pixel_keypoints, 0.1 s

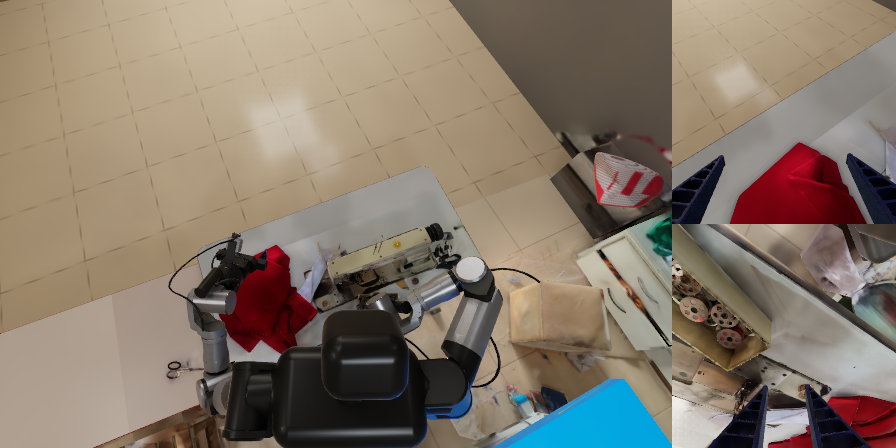R 71 313 1229, -19 21 96, -54 79 -28, 32. L -296 82 1197, 20 -51 84, 97 21 -10, 103. Camera 1340, -1 -39 -92

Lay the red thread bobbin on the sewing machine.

R543625513534615511527628513
